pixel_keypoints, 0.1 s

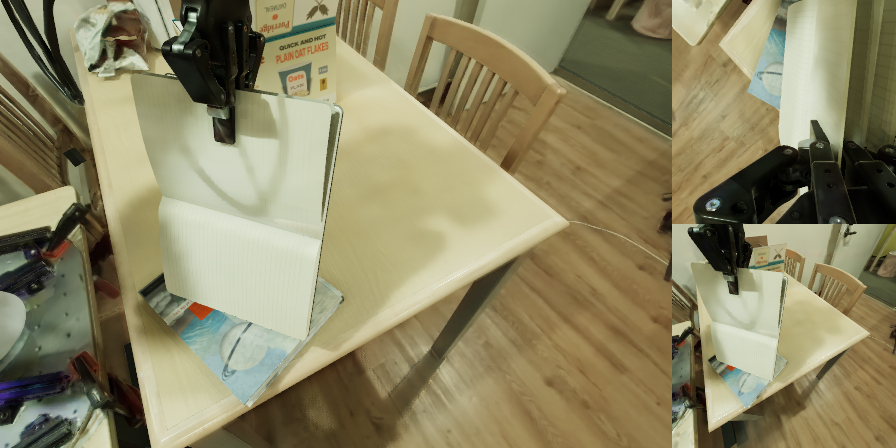R -108 -96 348, -10 82 56, 25 -52 82, 6. Camera 508, 0 -62 -78

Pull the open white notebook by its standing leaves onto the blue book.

R360186523367392538379382522
